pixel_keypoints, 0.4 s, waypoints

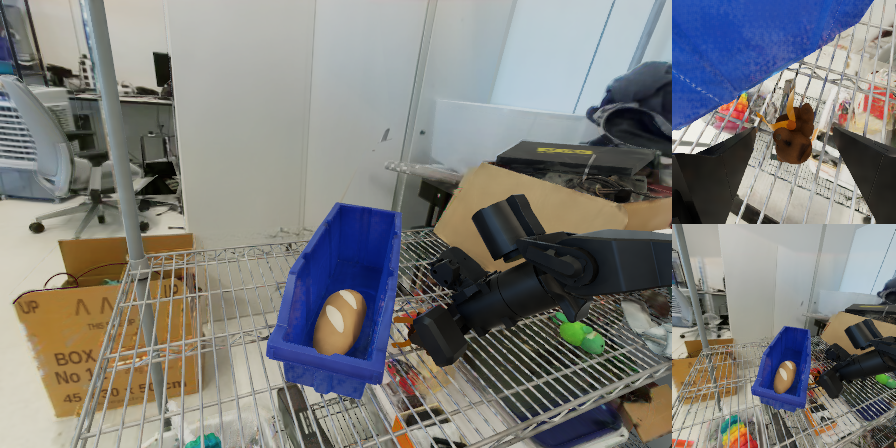R 144 157 495, -49 50 71, 73 -21 65, 73. Camera 362, 9 -91 -40

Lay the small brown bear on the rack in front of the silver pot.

R652622520572680521603643513
